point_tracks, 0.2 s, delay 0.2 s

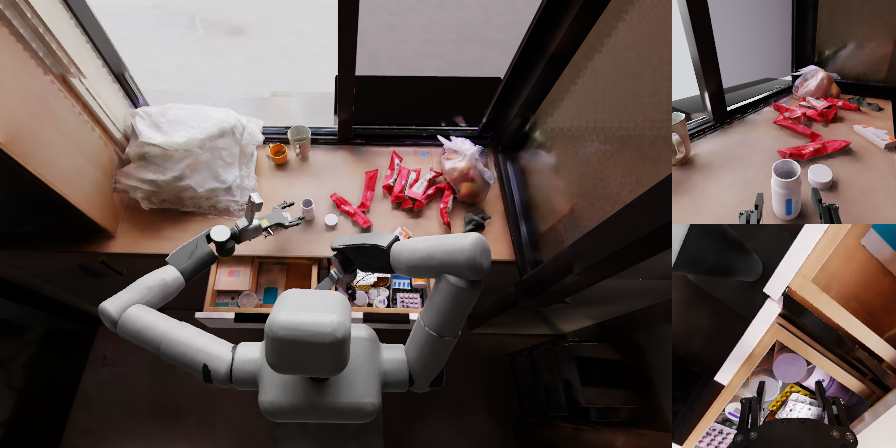R 26 212 1142, 0 47 88, -56 -73 39, 58. L -136 -44 1205, 80 -36 47, 56 73 -39, 60. Camera 1298, 0 -46 -89
0: (345.1, 277.4, 1.036)
1: (351.3, 299.9, 1.127)
2: (337.3, 280.2, 1.157)
10: (263.9, 223.9, 1.148)
11: (301.9, 219.6, 1.190)
12: (289.8, 202.8, 1.221)

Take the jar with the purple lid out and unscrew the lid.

0: (345.2, 278.3, 1.046)
1: (351.2, 300.5, 1.137)
2: (337.4, 280.9, 1.168)
10: (264.6, 225.6, 1.146)
11: (303.7, 223.6, 1.184)
12: (290.7, 203.8, 1.219)
